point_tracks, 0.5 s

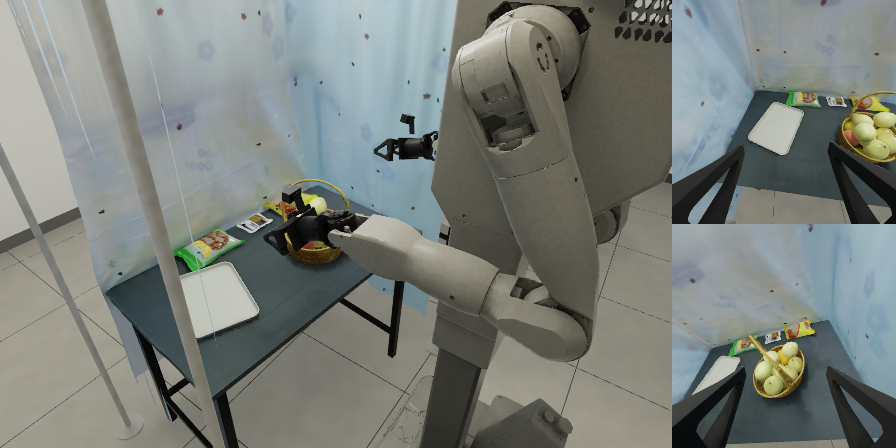R 159 -235 1400, -74 -4 67, 67 -13 73, 89. L -138 12 1073, -75 1 66, 58 -47 67, 89. Base. Camera 1003, 0 -83 -56
0: (418.1, 147.8, 1.320)
1: (375.4, 150.8, 1.360)
2: (395.3, 150.5, 1.440)
10: (315.1, 228.8, 0.994)
11: (294.2, 218.9, 1.110)
12: (264.7, 239.9, 1.037)
base: (0.000, 0.000, 0.000)

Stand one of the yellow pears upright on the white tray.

base: (0.023, -0.009, 0.000)
